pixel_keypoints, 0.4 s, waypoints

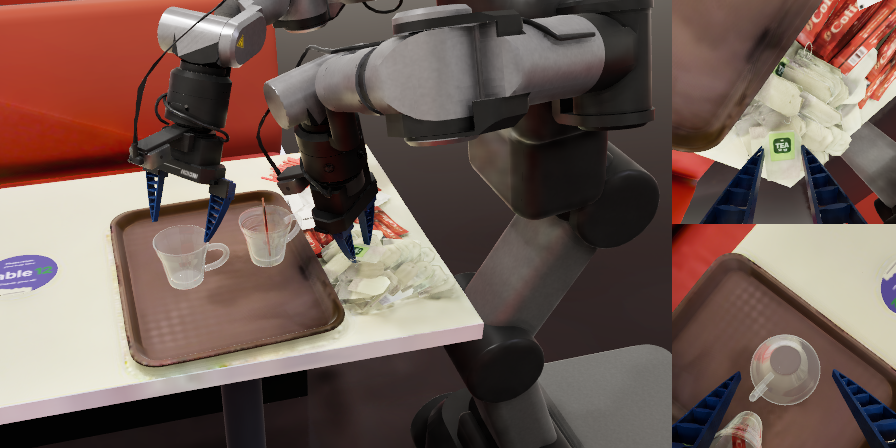R -233 -1 1188, -19 95 25, -84 -29 46, 100. L 36 34 1175, 18 76 63, 52 -62 60, 37. Camera 739, 0 -85 -53

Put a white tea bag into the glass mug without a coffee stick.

R358368494379501493317468495 L510440500532519498516550502
